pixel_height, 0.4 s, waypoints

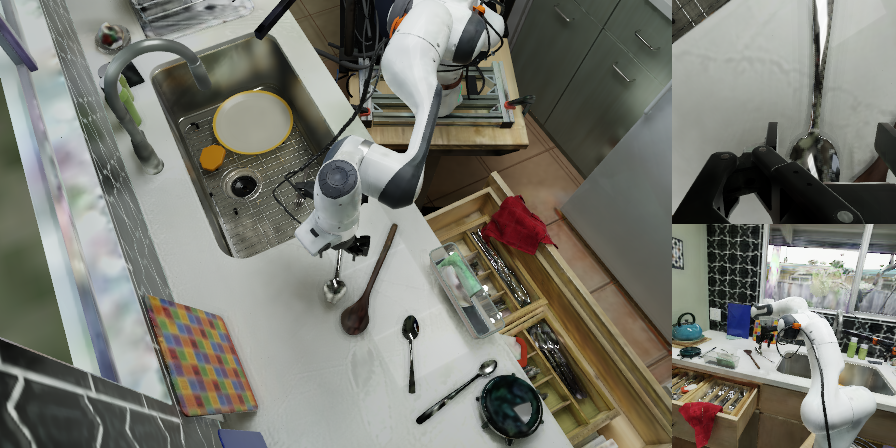R 8 1057 446, 1 100 1, 99 -1 -12, 73. Camera 1382, 0 89 45, 100 0 0

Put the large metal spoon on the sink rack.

R338258309499500501490
